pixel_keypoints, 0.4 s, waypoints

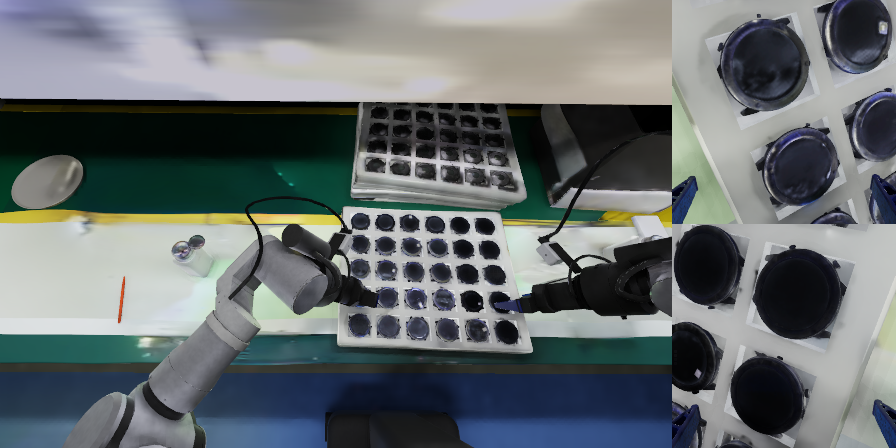R 402 173 667, -43 25 87, 88 -7 46, 102. L 36 159 671, 42 28 86, 87 14 -47, 103. Camera 740, 1 -44 -90

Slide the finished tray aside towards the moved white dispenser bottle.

R723611512648622509683607512 L500599508548616507500596507
